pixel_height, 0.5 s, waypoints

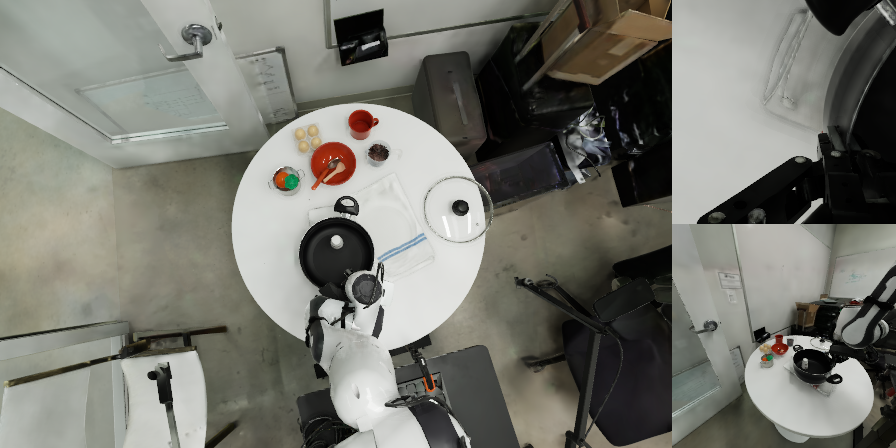R 59 1168 1, -2 100 1, -54 -2 84, 4. Camera 1287, -1 99 17, 100 1 0

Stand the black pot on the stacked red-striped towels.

R356282102504503501496
